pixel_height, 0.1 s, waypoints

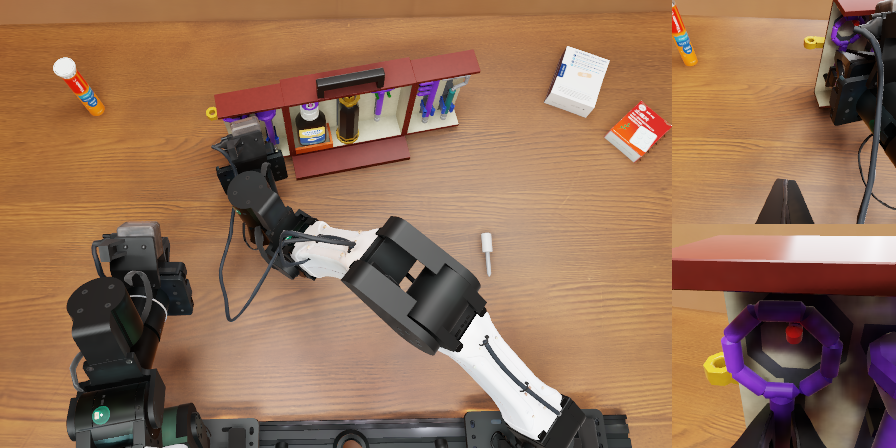R -154 813 436, -29 13 95, 96 0 30, 10. L -231 722 214, -1 49 87, 100 -2 2, 0. Camera 919, 0 95 32, 100 0 0

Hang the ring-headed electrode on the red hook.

R243130104499501499490 L162248197500500500500
